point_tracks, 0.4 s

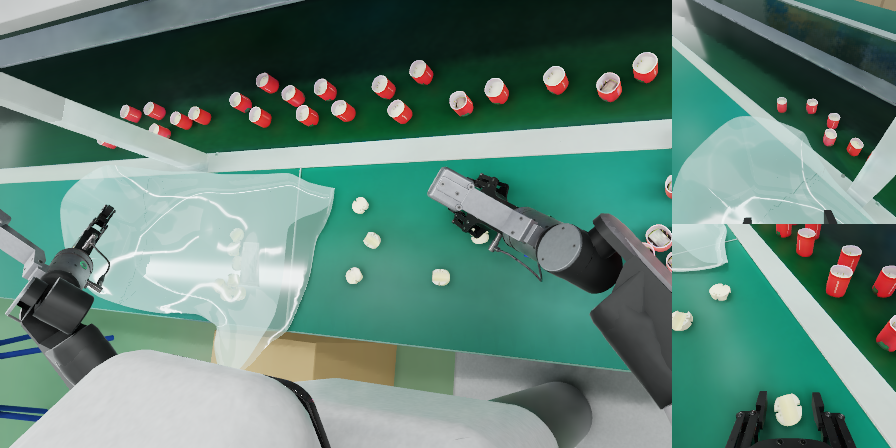R 199 -41 893, -29 -30 91, 51 -85 -12, 42. L -422 7 1017, -13 -39 91, 64 -73 -22, 70. Camera 866, -49 -18 -85
0: (509.4, 220.9, 0.785)
1: (454.8, 214.8, 0.897)
2: (476.5, 180.0, 0.890)
10: (75.9, 258.6, 0.908)
11: (109.1, 208.8, 1.007)
12: (80.5, 246.6, 1.027)

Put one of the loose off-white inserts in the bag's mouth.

0: (511.1, 222.9, 0.783)
1: (461.7, 209.8, 0.895)
2: (474.1, 190.1, 0.891)
10: (76.0, 258.5, 0.908)
11: (109.2, 208.8, 1.007)
12: (80.5, 246.5, 1.027)
